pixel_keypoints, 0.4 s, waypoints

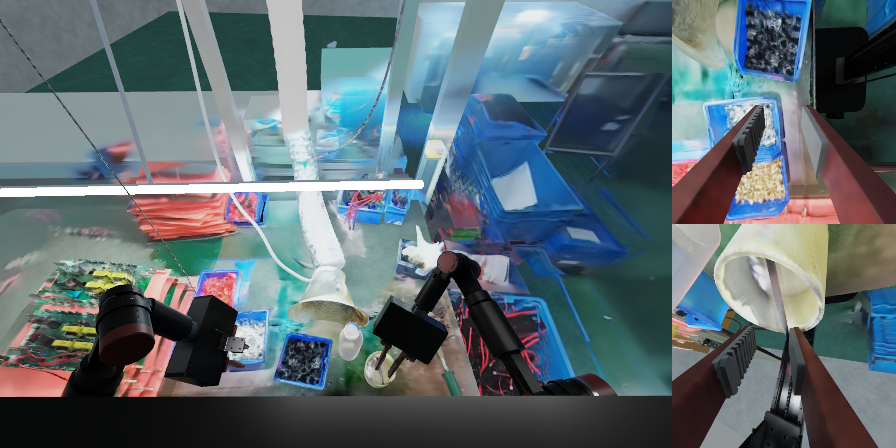R 116 341 650, -45 88 18, 87 47 -11, 26. L -210 289 600, 31 61 73, -3 77 -63, 30. Base. Camera 817, 0 -64 -77

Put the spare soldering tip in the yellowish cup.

R576651486543706487557718488 L369671500402716497408676503 B500500500
